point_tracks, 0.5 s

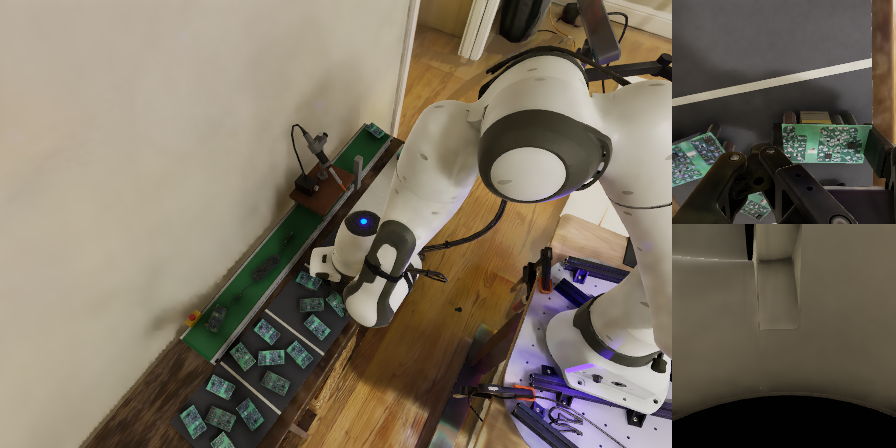R 9 203 1005, -13 60 79, 65 65 -39, 61. Camera 993, 0 -51 -86
0: (346.2, 280.4, 0.910)
1: (329.1, 292.0, 1.020)
2: (349.8, 315.0, 0.989)

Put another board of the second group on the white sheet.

0: (360.2, 252.9, 0.883)
1: (346.4, 272.5, 0.986)
2: (356.0, 284.9, 0.969)
